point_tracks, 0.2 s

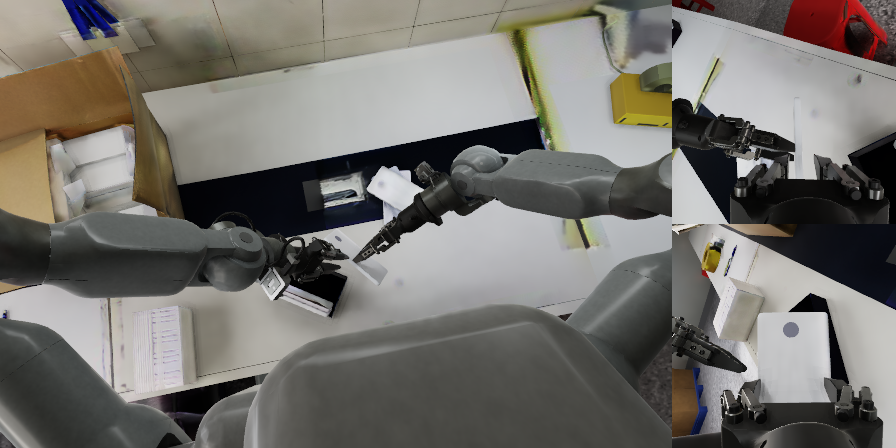R 52 69 946, -72 56 41, 33 -25 91, 72. L 11 78 892, 63 9 77, -58 72 38, 30. Camera 1081, 0 -28 -96
0: (402.5, 225.0, 0.896)
1: (353.7, 262.4, 0.904)
2: (365.3, 249.2, 0.988)
10: (301.4, 260.1, 0.799)
11: (334.3, 270.1, 0.901)
12: (348.2, 253.5, 0.883)

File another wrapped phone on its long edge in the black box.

0: (402.6, 226.0, 0.894)
1: (353.7, 261.7, 0.905)
2: (363.6, 250.9, 0.977)
10: (301.4, 260.2, 0.799)
11: (334.2, 270.2, 0.901)
12: (348.4, 253.4, 0.882)
